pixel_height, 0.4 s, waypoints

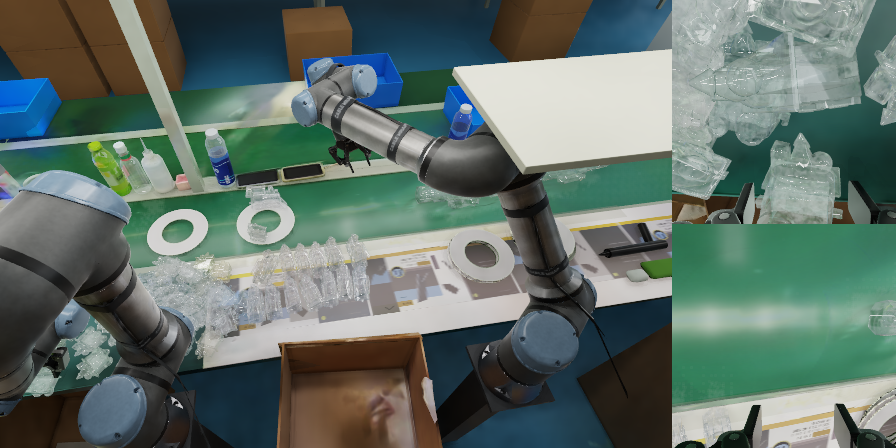R 75 755 853, 37 91 -19, 92 -33 23, 52. L -722 920 282, -21 95 -22, 98 22 3, 66. Camera 960, 0 77 63, 100 0 0

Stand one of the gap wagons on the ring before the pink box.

R360166205 L044377024500500500501
